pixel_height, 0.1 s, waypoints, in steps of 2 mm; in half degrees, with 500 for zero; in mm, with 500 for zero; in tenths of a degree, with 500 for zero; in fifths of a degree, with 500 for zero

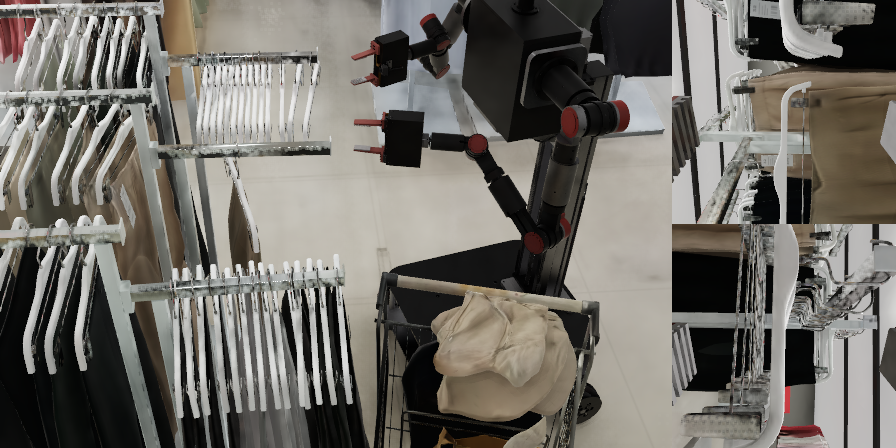R 57 1196 2027, -86 0 -51, 0 -100 -1, 70. L 58 1203 1720, -99 1 14, 1 100 0, 70. Base. Head 0 32. Camera 2384, 0 66 75, 100 0 0

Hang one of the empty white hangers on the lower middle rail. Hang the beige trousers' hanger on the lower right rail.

R356070594501500500500 L359136590501500500500 B508496503
